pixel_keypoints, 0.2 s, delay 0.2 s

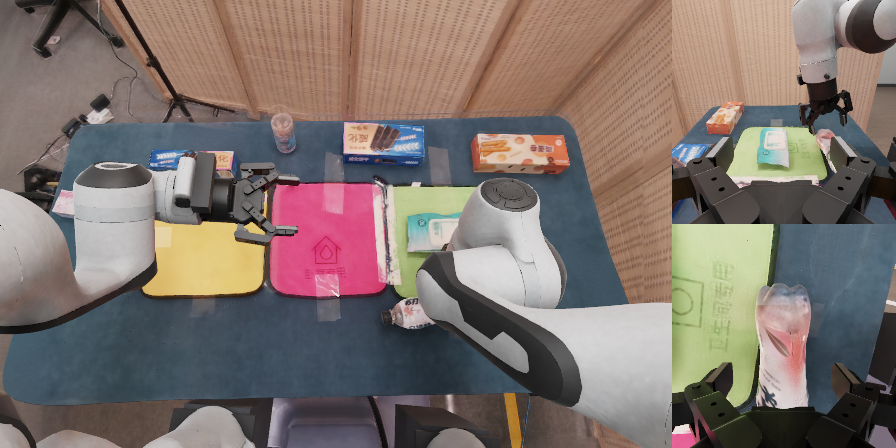R 237 144 733, 4 56 83, 15 81 -56, 85. L -72 -33 629, 98 6 18, 1 94 -34, 85. Camera 838, 1 -34 -94

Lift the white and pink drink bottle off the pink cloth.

R621591587599591573615659581 L389465500459512502460434499
